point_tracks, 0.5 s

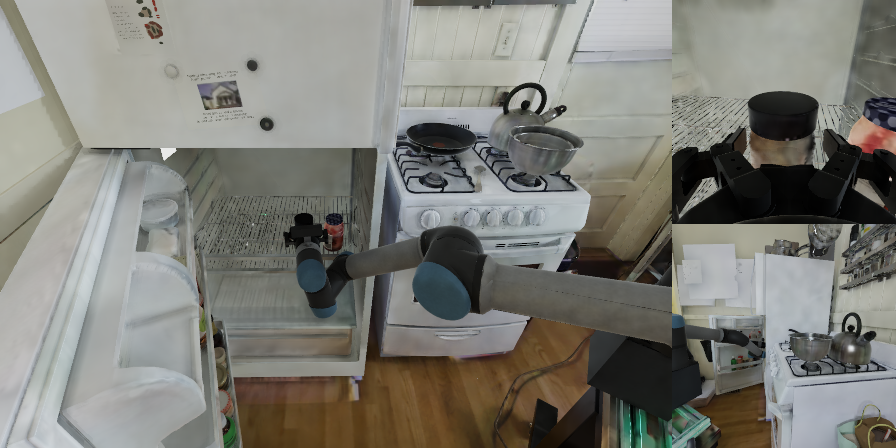R -104 16 1122, -14 -44 89, 99 -8 12, 76. Camera 553, 0 -80 -59
0: (307.5, 246.3, 1.015)
1: (290.9, 229.9, 1.116)
2: (319.4, 227.6, 1.128)

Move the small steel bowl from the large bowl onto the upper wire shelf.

0: (326.6, 257.8, 0.901)
1: (307.2, 241.8, 1.006)
2: (335.6, 239.1, 1.017)
